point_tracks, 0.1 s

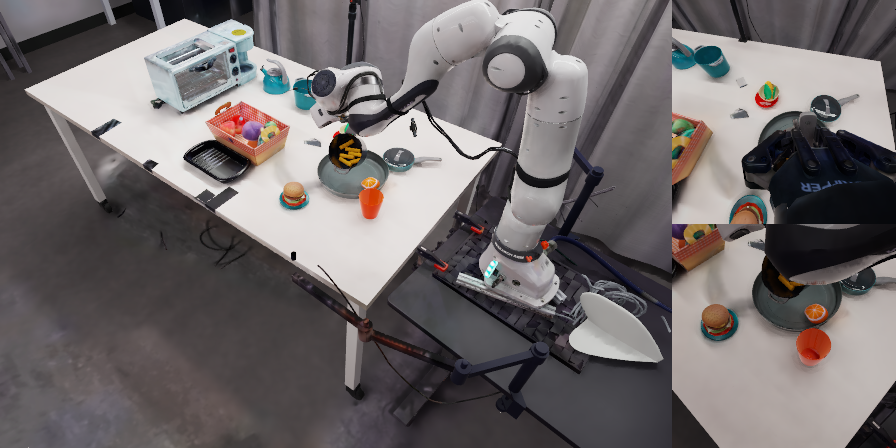R 60 -325 1438, 26 6 96, 91 30 -27, 24. Camera 1056, 0 -68 -73
0: (345.7, 110.8, 1.322)
1: (348.4, 120.5, 1.444)
2: (361.3, 123.9, 1.432)

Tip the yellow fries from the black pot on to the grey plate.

0: (349.9, 108.4, 1.347)
1: (353.7, 114.8, 1.466)
2: (359.6, 115.8, 1.462)
